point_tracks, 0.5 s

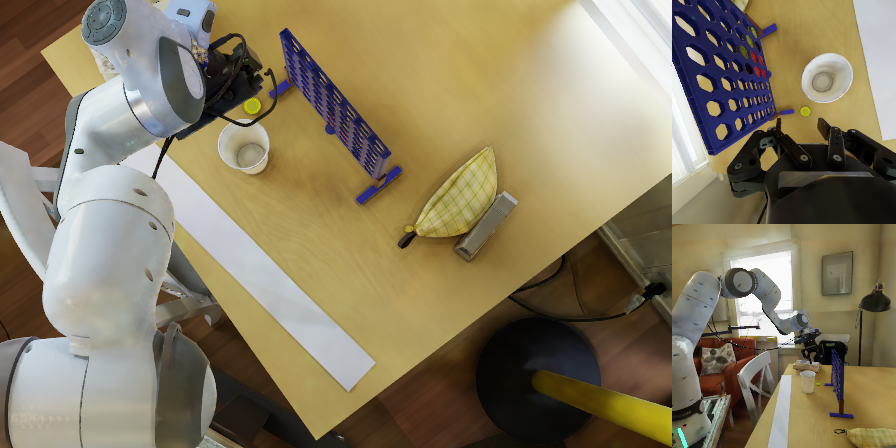R -161 -226 1139, 35 6 94, -84 45 28, 66. Camera 1266, 0 -12 -99
0: (201.2, 68.7, 1.027)
1: (260.5, 74.7, 1.127)
2: (218.8, 101.2, 1.151)

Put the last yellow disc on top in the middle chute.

0: (188.8, 60.7, 1.089)
1: (244.0, 67.8, 1.192)
2: (215.3, 107.8, 1.202)
